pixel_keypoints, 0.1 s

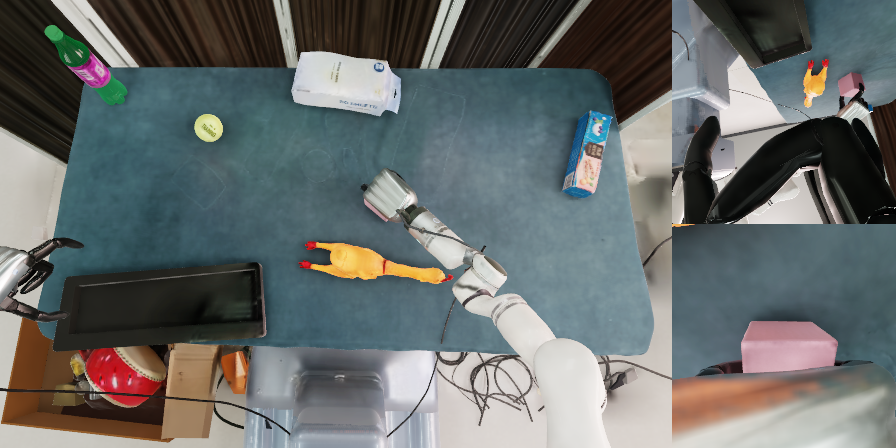R 116 -59 889, -2 14 99, -77 -63 7, 67, tips -20 83 131, -31 139 143, -31 76 88, -43 82 70, -59 83 59. L -444 93 638, 77 19 61, 18 -98 8, 104, tips 31 65 137, 45 159 139, 41 79 87, 54 82 72, 65 80 56. Camera 899, -2 -25 -97

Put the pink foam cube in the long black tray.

R559444500557471502543454498t500499501i500499500
